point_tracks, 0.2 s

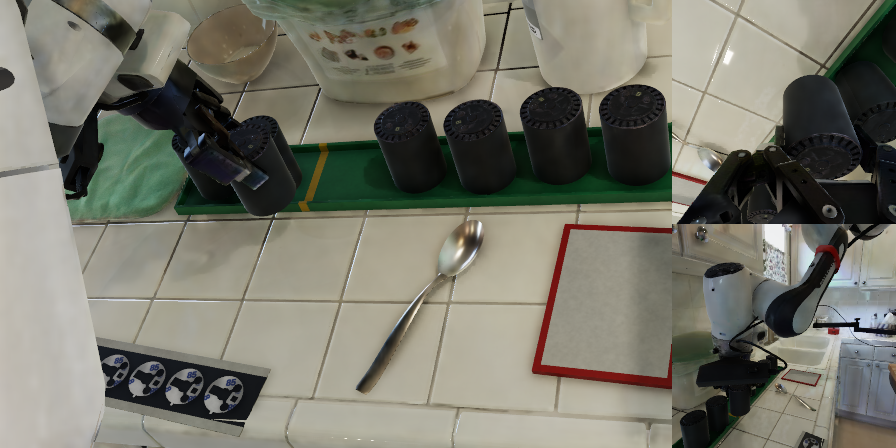R -89 -67 959, 60 45 66, -27 -66 70, 61. Camera 708, -31 -65 -70
0: (165.0, 95.6, 0.880)
1: (258.2, 183.3, 0.931)
2: (241.8, 135.0, 0.987)

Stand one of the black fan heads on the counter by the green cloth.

0: (125.7, 106.7, 0.870)
1: (217.6, 184.2, 0.933)
2: (211.3, 159.9, 0.962)
